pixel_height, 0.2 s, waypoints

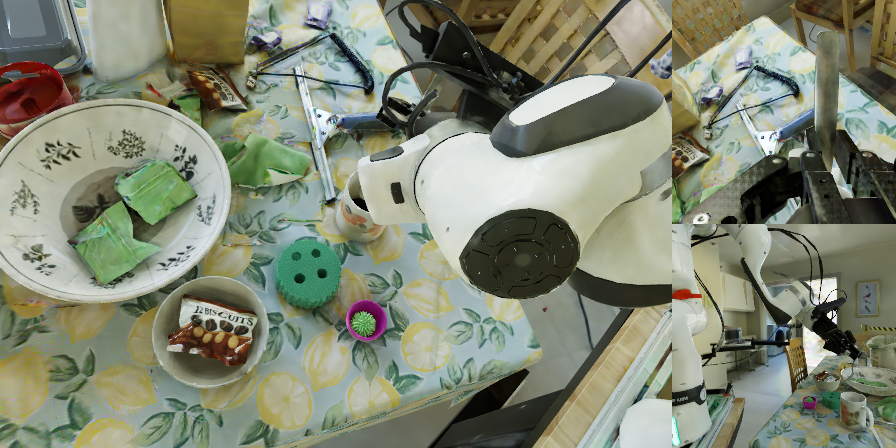R 182 469 398, 6 61 79, 93 26 -28, 14. Camera 720, 15 88 46, 99 -17 0

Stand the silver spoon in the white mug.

R401107246505484477486
